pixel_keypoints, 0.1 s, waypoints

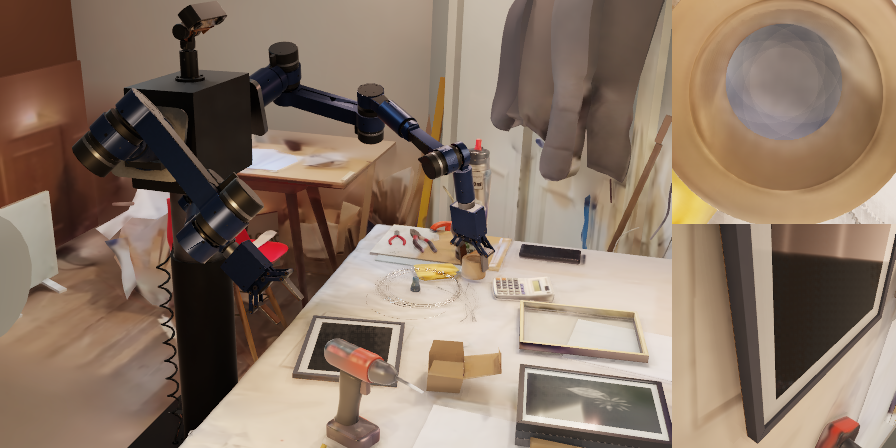R -103 193 1747, 70 71 -13, 64 -69 -35, 74. L 365 107 2081, 19 85 49, 65 26 -71, 62. Camera 852, 0 -94 -34

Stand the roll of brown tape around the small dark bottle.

R417572500440651501468608499 L632495497643556505631549491
